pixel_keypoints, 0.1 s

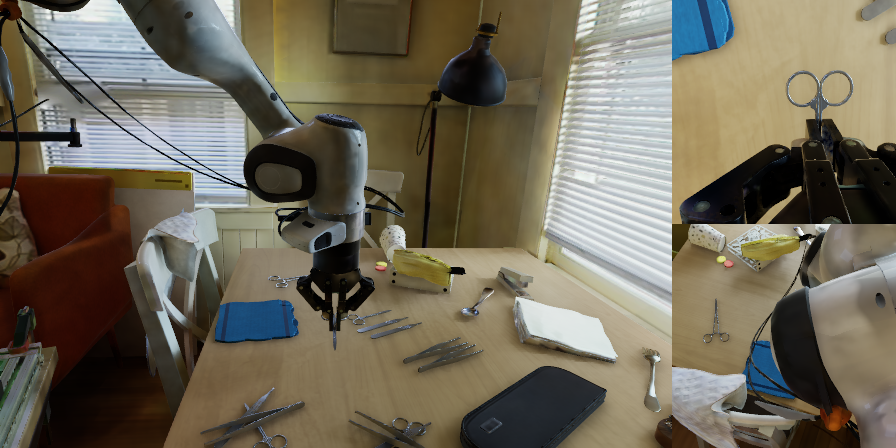R -2 170 724, -2 92 39, 100 1 1, 5. Camera 432, 3 -96 -27

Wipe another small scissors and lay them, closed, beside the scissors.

R474543518468626532478626533
